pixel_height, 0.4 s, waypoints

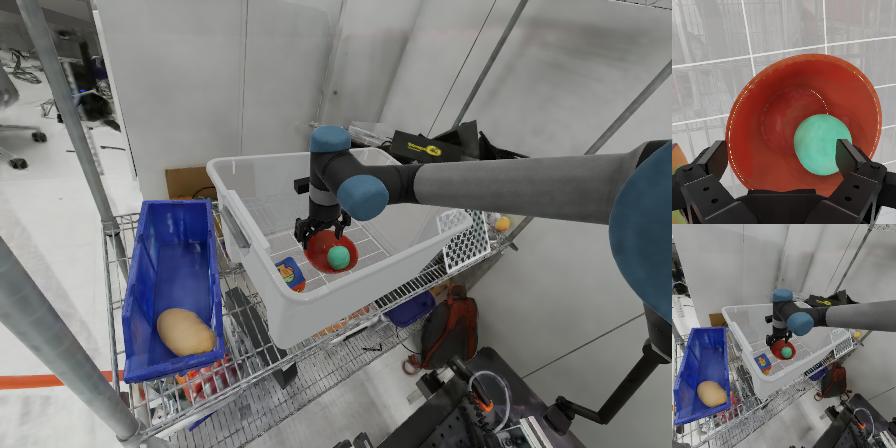R 92 476 504, 17 98 8, 85 -19 48, 85. Camera 571, 17 62 77, 96 -26 0

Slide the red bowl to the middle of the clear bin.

R343242093471458514499
